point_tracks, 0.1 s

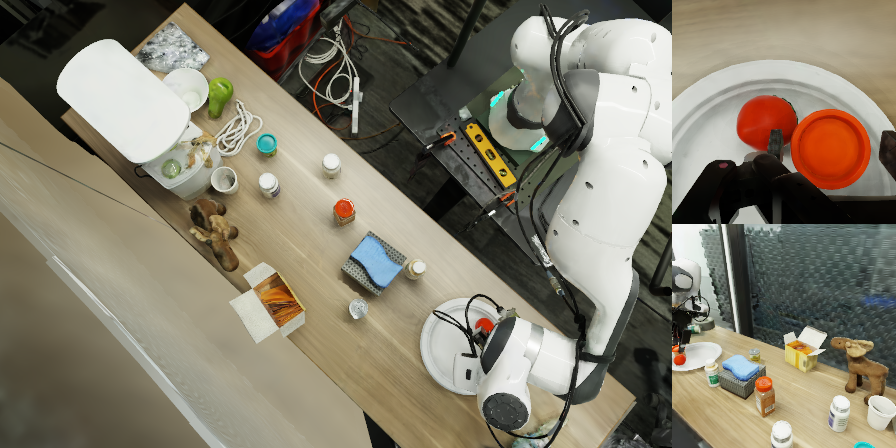R 363 277 1077, 29 -6 95, 64 76 -15, 63. Camera 1165, 0 -19 -98
0: (498.9, 365.4, 0.963)
1: (484.6, 332.7, 1.083)
2: (509.9, 361.9, 1.071)

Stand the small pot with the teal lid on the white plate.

0: (499.2, 365.3, 0.961)
1: (484.6, 332.3, 1.082)
2: (510.4, 362.1, 1.069)
